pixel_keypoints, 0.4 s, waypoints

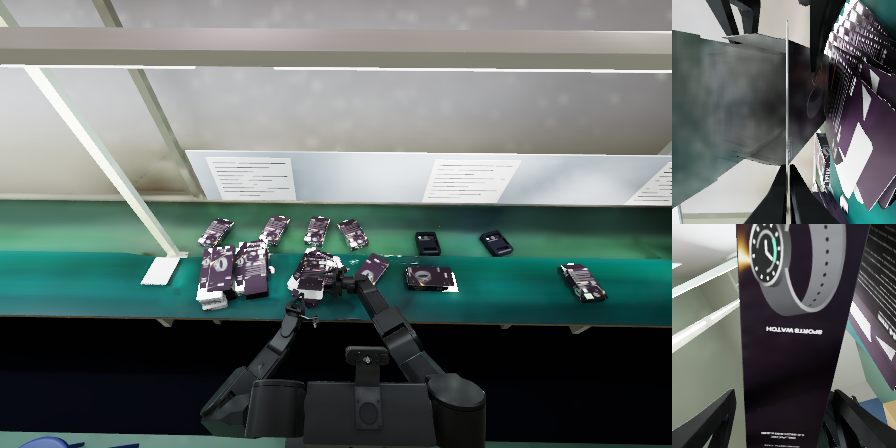R -61 243 1273, -100 -7 4, -5 89 46, 63. L -143 296 1236, 25 -74 62, -1 64 77, 2. Camera 1247, 0 -64 -77

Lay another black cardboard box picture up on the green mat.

R513587501485574503485594499 L456647500466607496466606504
